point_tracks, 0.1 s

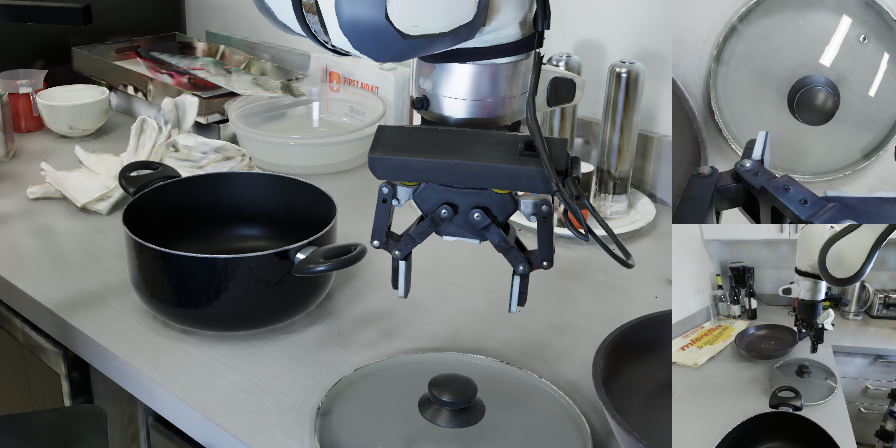R 102 66 749, -1 91 41, -96 -12 24, 88. Camera 504, 0 -91 -41
0: (467.6, 168.8, 0.700)
1: (522.5, 311.6, 0.736)
2: (394.8, 294.0, 0.761)

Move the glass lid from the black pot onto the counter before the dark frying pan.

done
